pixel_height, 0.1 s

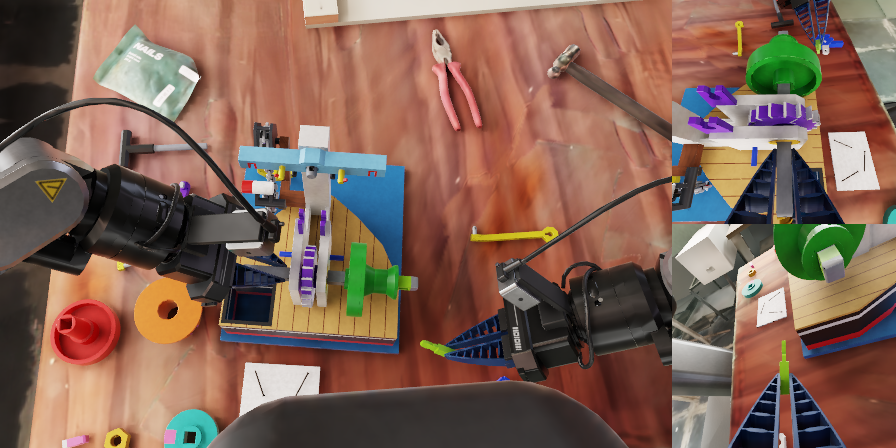R 150 691 102, -83 54 -15, 10 41 91, 8. L -74 632 188, 71 70 -6, -8 0 -100, 14. Camera 775, 0 93 37, 100 0 0

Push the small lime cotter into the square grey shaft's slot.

R454351092477524517492 L275272143500500500486
